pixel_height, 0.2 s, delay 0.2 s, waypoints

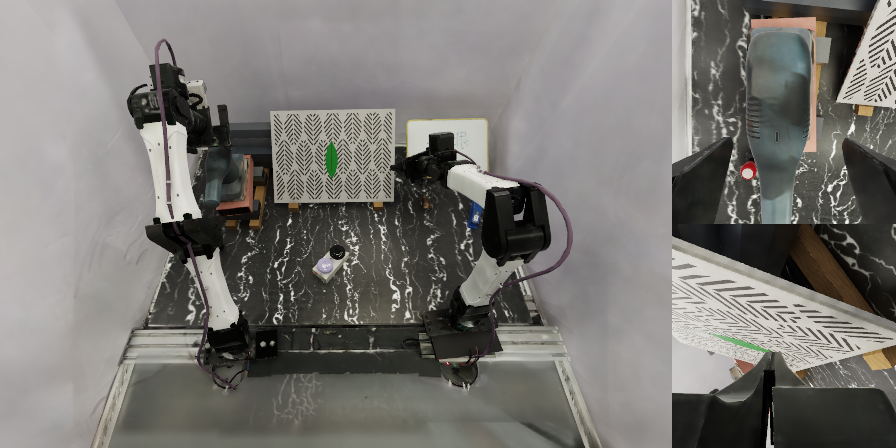R 182 710 648, -37 62 70, 26 79 -56, 0. L -348 549 584, -6 78 62, 99 -1 12, 89. Camera 852, -2 86 52, 100 2 0

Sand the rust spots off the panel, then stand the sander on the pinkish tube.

R395166148499500500500 L210149298496497501501
